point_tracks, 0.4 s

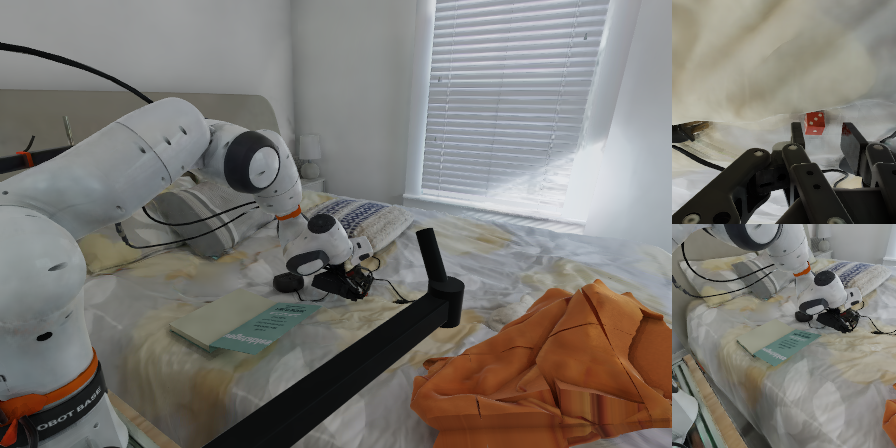R 78 205 1146, 34 61 72, -82 -19 54, 34. Camera 585, 0 -95 -32
0: (348.8, 269.0, 1.060)
1: (368.0, 291.0, 1.132)
2: (353.4, 286.2, 1.161)

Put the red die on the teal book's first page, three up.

0: (349.3, 270.5, 1.073)
1: (369.2, 292.2, 1.142)
2: (355.5, 287.1, 1.174)
